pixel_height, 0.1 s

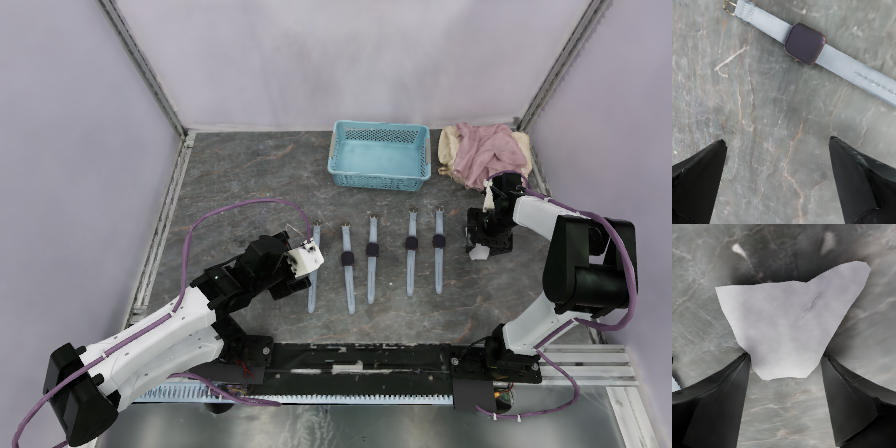R 373 853 407, 2 98 22, 99 1 -16, 59. L -153 776 336, 36 71 61, 41 46 -78, 86. Camera 869, -3 87 50, 100 3 0

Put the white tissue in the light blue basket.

R480248013523500495495 L284263092500500500501
